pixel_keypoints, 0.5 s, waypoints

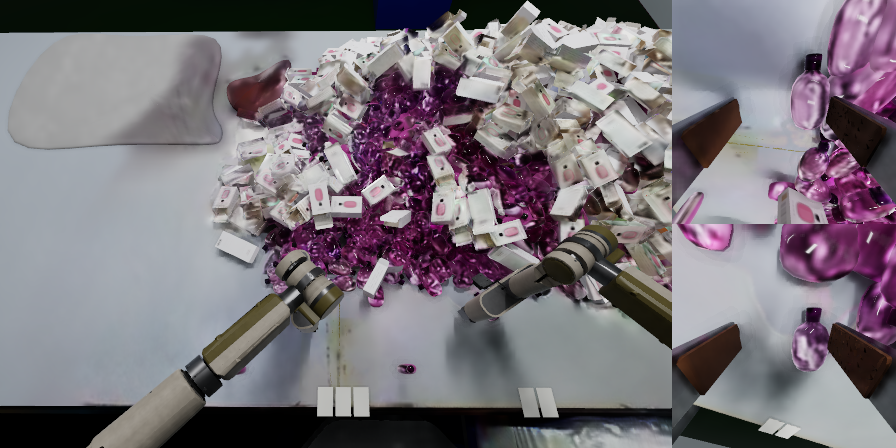R 341 195 720, 1 43 90, 87 -45 21, 80. L -66 193 724, 1 44 90, -16 -89 43, 81. Camera 773, -1 -43 -90

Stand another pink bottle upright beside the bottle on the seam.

R663606510630632514650612503 L468604510472601497474639521
